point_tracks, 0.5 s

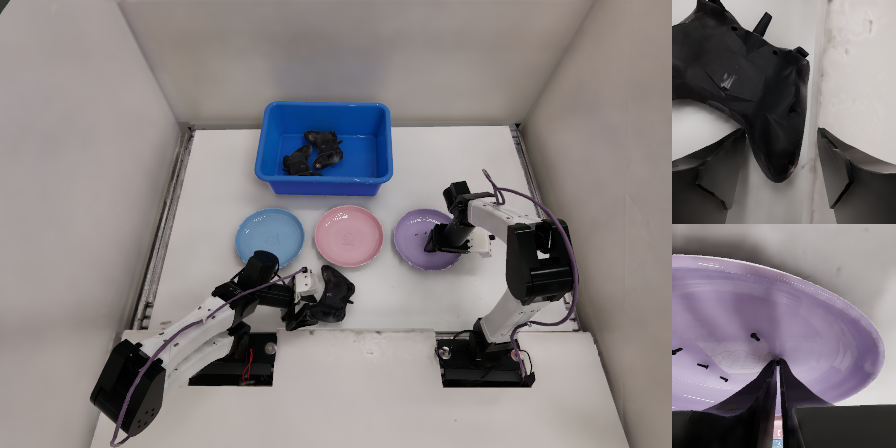R 268 72 1043, -7 50 86, -9 86 -50, 2. L -57 218 940, 88 24 40, 9 75 -65, 62. Camera 967, -1 -49 -87
0: (444.6, 228.9, 0.939)
1: (430.8, 246.2, 1.048)
2: (431.1, 253.2, 1.037)
10: (268.3, 302.3, 0.893)
11: (314.3, 324.7, 0.914)
12: (312.7, 295.7, 0.967)

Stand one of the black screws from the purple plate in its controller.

0: (444.3, 228.5, 0.941)
1: (431.3, 245.8, 1.050)
2: (431.5, 252.2, 1.040)
10: (268.0, 303.0, 0.894)
11: (313.8, 323.2, 0.919)
12: (312.4, 298.4, 0.965)
